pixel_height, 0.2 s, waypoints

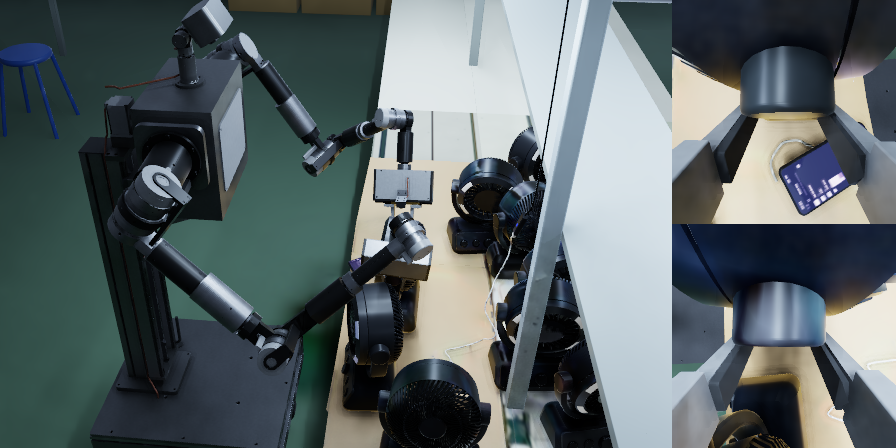R 136 1111 1379, 1 89 45, 99 7 -16, 36. L 173 1114 1592, -3 85 -53, -98 8 19, 36. Camera 1284, 0 56 83, 100 0 0

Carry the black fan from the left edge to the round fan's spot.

R393283172500500500464 L401232168501500501464
